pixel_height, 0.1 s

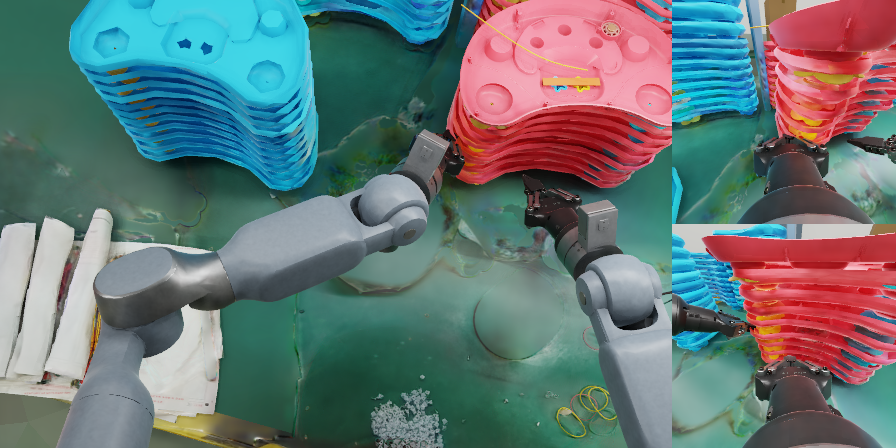R 321 1017 436, -19 57 80, 97 0 23, 0. L 207 1015 524, 43 57 70, 85 0 -52, 0. Camera 1139, 0 94 33, 100 0 0

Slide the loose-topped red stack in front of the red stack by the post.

R521182123500497500500 L453127124500505500500
